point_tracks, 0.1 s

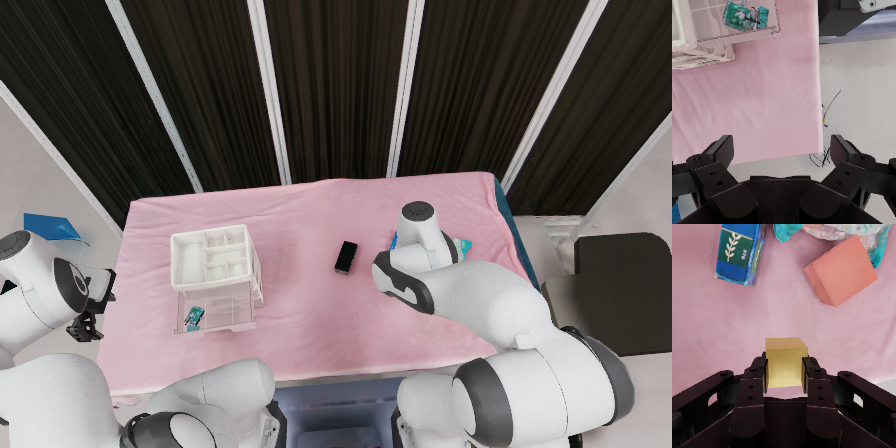R 210 168 1149, 10 60 79, 99 4 -16, 26. L -544 220 971, 3 56 83, 0 83 -56, 85. Camera 1223, -2 -56 -83
0: (413.4, 261.6, 1.054)
1: (403.0, 283.9, 1.153)
2: (419.9, 285.0, 1.145)
10: (76.7, 296.0, 0.872)
11: (97.6, 339.3, 0.941)
12: (111.7, 296.7, 1.000)

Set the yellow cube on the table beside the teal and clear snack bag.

0: (445.5, 260.8, 1.072)
1: (437.1, 281.8, 1.171)
2: (444.5, 282.2, 1.168)
